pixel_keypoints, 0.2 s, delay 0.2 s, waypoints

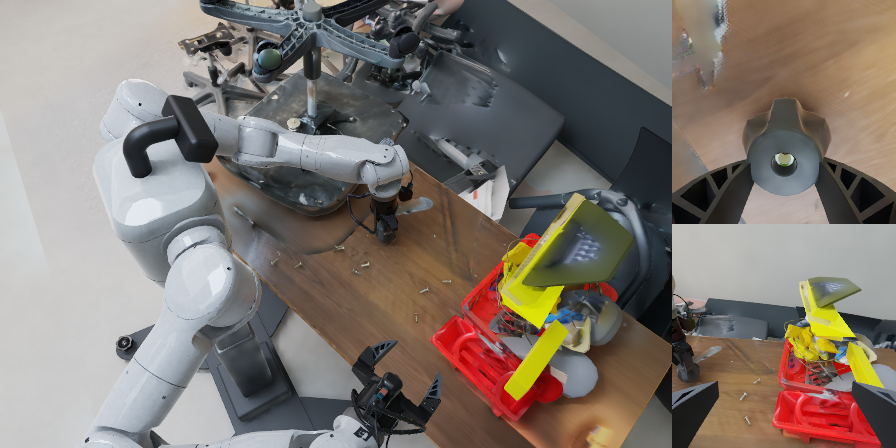R 139 252 889, 60 -47 65, 78 52 -35, 90. L 132 6 1370, 7 55 83, 35 77 -54, 45. Camera 1216, 0 -54 -84

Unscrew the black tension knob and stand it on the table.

R540777500553681499601735501 L548467503552516504543493501
